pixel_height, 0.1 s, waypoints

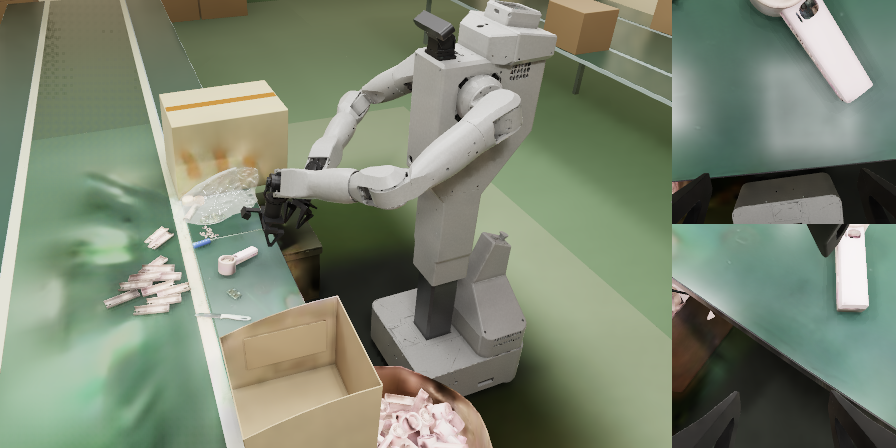R -159 1206 1770, -42 70 -58, -81 0 59, 55. L -234 1183 1656, -22 97 -5, -24 -1 97, 89. Base. Camera 1307, 0 56 83, 100 0 0

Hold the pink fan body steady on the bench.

R292223100500500500501 L268236124499499501500 B515499500
